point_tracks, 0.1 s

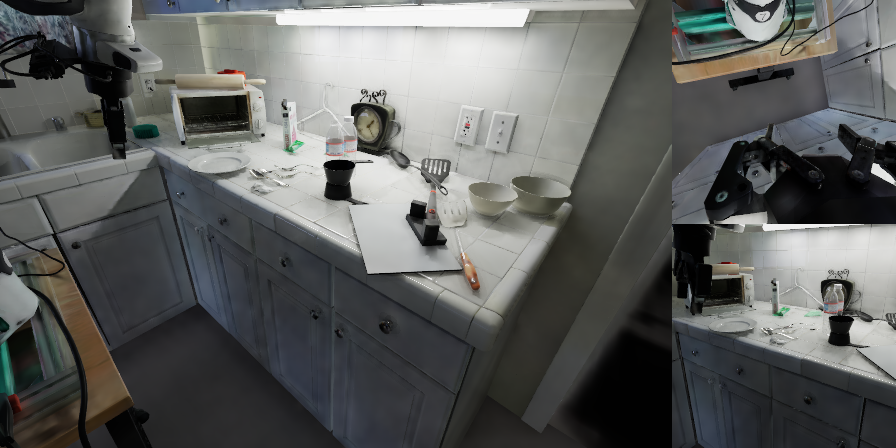R -446 -154 668, -26 80 54, -52 -59 62, 88. Camera 419, 1 -86 -51
0: (110.1, 88.4, 0.603)
1: (120.1, 161.1, 0.635)
2: (114.6, 137.3, 0.702)

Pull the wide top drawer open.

0: (110.9, 92.1, 0.619)
1: (121.8, 162.8, 0.651)
2: (116.1, 139.7, 0.719)
